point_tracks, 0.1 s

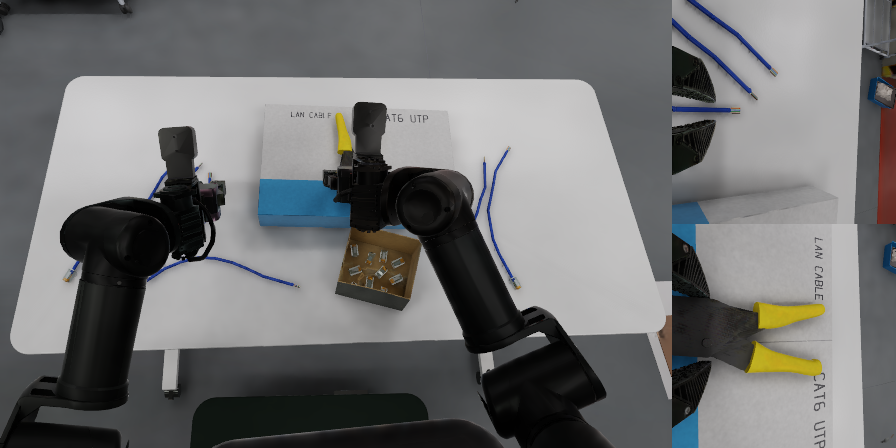R 32 -91 908, -6 -20 98, 100 3 7, 57. L -246 -73 906, -11 -28 95, 99 -8 9, 18. Camera 862, 6 -40 -92
0: (360.0, 183.9, 0.790)
1: (332.8, 175.4, 0.905)
2: (373.3, 176.9, 0.910)
10: (195.6, 200.5, 0.792)
11: (216.6, 185.0, 0.908)
12: (196.2, 186.4, 0.904)

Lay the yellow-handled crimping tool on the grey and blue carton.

0: (360.3, 185.4, 0.795)
1: (343.9, 177.3, 0.911)
2: (363.7, 177.9, 0.913)
10: (194.4, 200.5, 0.793)
11: (214.8, 185.2, 0.909)
12: (194.8, 186.5, 0.905)
